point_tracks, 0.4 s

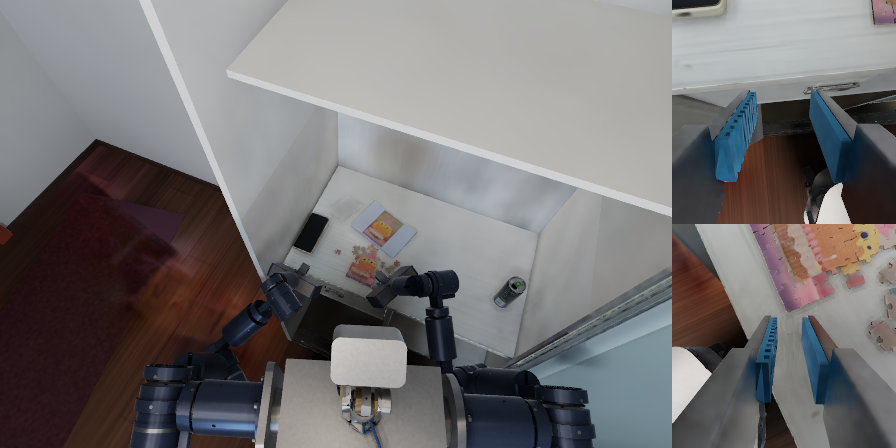R 140 214 1355, -30 16 94, 76 -55 34, 15. L -96 184 1355, 25 8 97, 87 42 -26, 31. Camera 1326, -1 -51 -86
0: (392.2, 286.5, 1.242)
1: (373.2, 290.2, 1.349)
2: (380.8, 283.9, 1.361)
10: (295.5, 280.1, 1.239)
11: (314.2, 281.6, 1.349)
12: (301.3, 274.7, 1.362)

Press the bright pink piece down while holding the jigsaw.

done
